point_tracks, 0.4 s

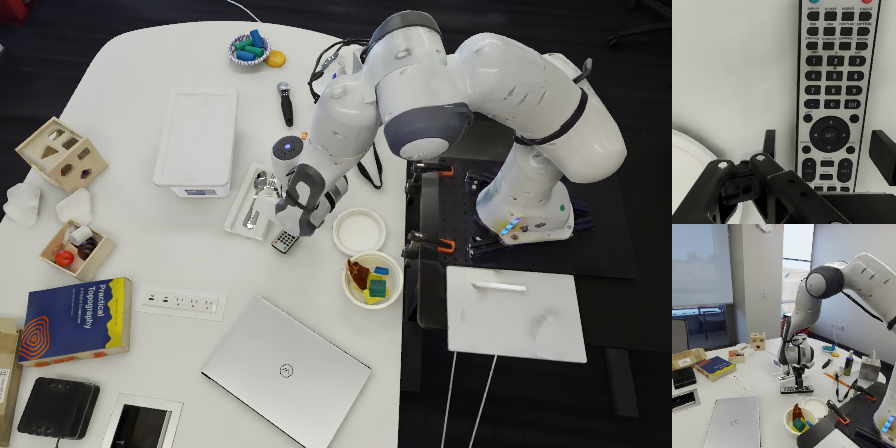R -90 -12 1291, 3 44 89, -80 -52 29, 70. Camera 1176, 1 -45 -89
0: (298.8, 198.2, 1.184)
1: (316.2, 228.2, 1.278)
2: (290.7, 211.3, 1.304)

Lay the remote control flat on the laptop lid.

0: (297.5, 201.3, 1.197)
1: (313.3, 231.2, 1.292)
2: (287.9, 214.2, 1.315)
